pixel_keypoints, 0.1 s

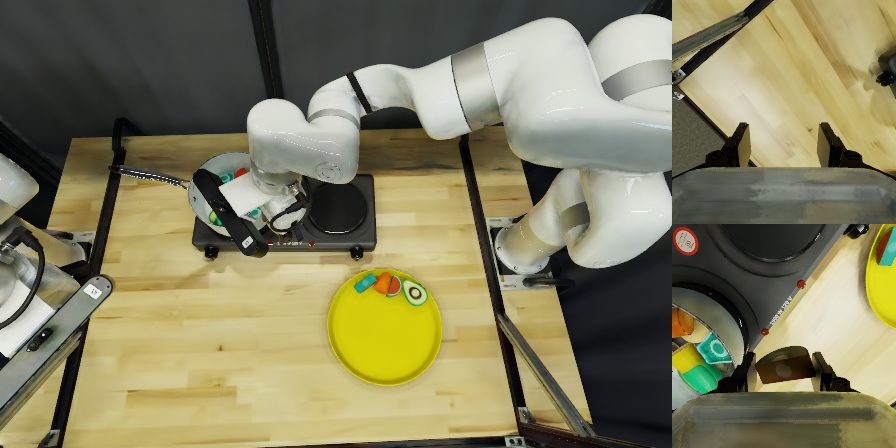R -114 5 761, -12 48 87, 59 74 -33, 52. L -399 139 592, -1 40 92, 57 -75 33, 59. Camera 886, 1 -40 -91

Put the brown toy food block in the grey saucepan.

R415424505411466497415487512 L180610500260603501217671499
